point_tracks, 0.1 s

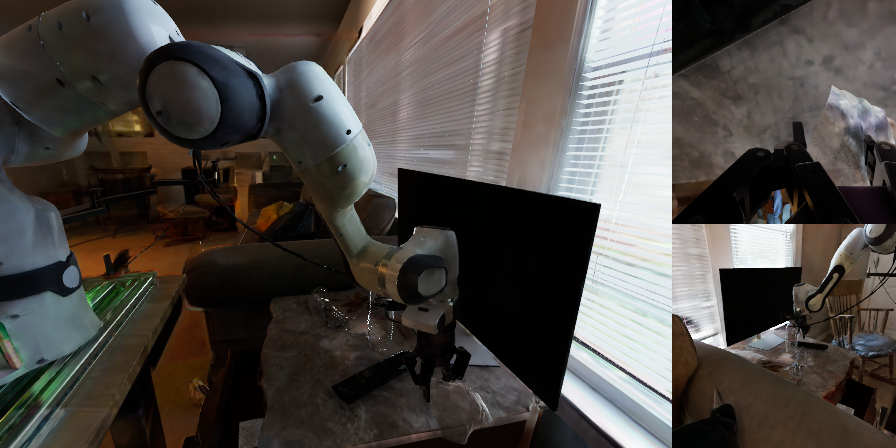R 207 349 556, 5 99 10, 99 -5 9, 37. Camera 509, 1 -96 -27
0: (435.7, 338.1, 0.545)
1: (422.9, 395.1, 0.554)
2: (449.6, 392.0, 0.559)

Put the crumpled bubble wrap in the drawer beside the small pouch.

0: (436.0, 337.7, 0.544)
1: (431.8, 393.8, 0.555)
2: (441.3, 392.8, 0.556)
